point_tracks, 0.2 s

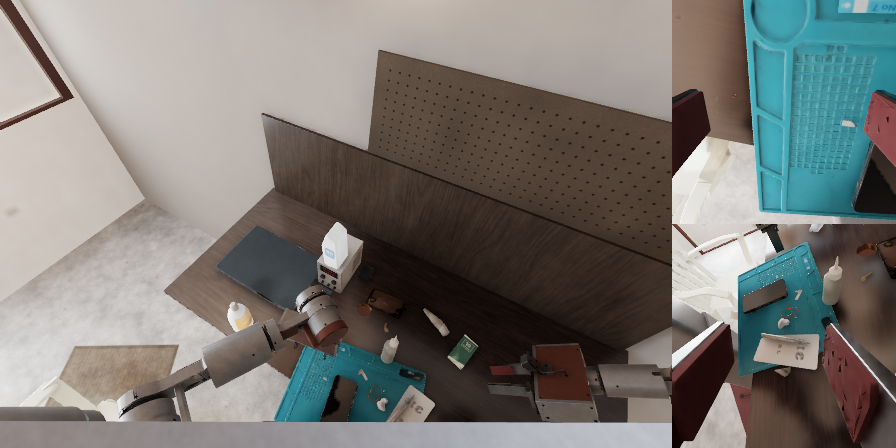R 337 325 671, -79 25 56, 46 -35 81, 45. L -69 346 886, -6 65 76, 94 29 -17, 78. Base. Camera 981, 1 -64 -76
0: (564.4, 379.9, 0.604)
1: (495.6, 390.8, 0.644)
2: (497.3, 367.8, 0.698)
10: (311.2, 331.8, 0.795)
11: (327.6, 355.4, 0.877)
12: (294.7, 342.7, 0.894)
base: (0.000, 0.000, 0.000)

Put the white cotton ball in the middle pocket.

0: (564.4, 379.9, 0.604)
1: (495.5, 390.9, 0.644)
2: (497.3, 367.7, 0.698)
10: (293.3, 305.8, 0.856)
11: (310.0, 329.7, 0.940)
12: (279.0, 319.8, 0.953)
